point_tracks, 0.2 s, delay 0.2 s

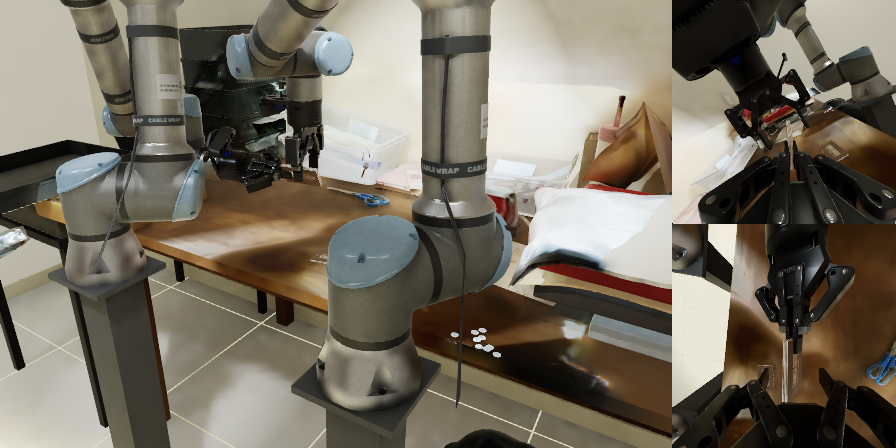R -67 -109 1173, 0 92 40, 38 -37 85, 78. L -109 -115 1190, 92 16 -36, -34 78 -53, 7. Camera 520, 0 -92 -40
0: (304.7, 121.6, 1.125)
1: (296.2, 181.7, 1.131)
2: (315.3, 169.0, 1.214)
10: (242.4, 167.2, 1.233)
11: (285.5, 177.8, 1.183)
12: (290.1, 169.1, 1.197)

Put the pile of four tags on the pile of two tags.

0: (304.7, 121.7, 1.125)
1: (296.2, 181.8, 1.131)
2: (315.3, 169.1, 1.215)
10: (242.4, 167.3, 1.232)
11: (287.7, 177.9, 1.193)
12: (288.0, 169.1, 1.187)
